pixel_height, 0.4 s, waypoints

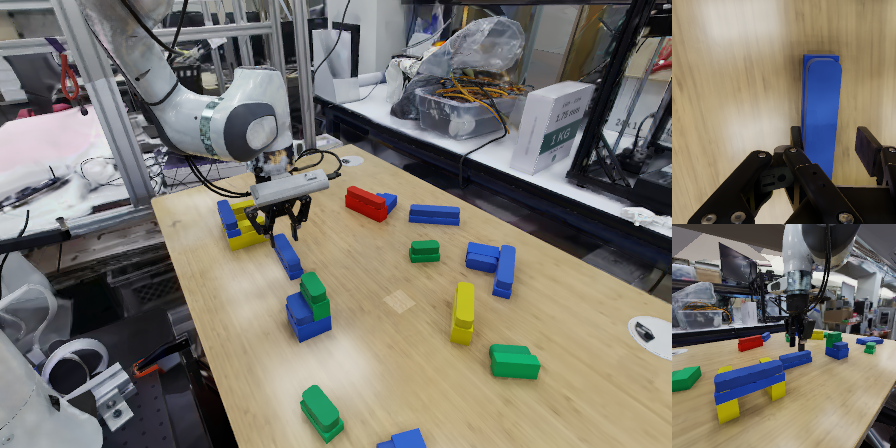R -135 439 608, -1 100 0, -90 -1 -43, 46. Camera 508, -3 56 83, 100 5 0

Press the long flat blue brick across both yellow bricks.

R284241062501500500505
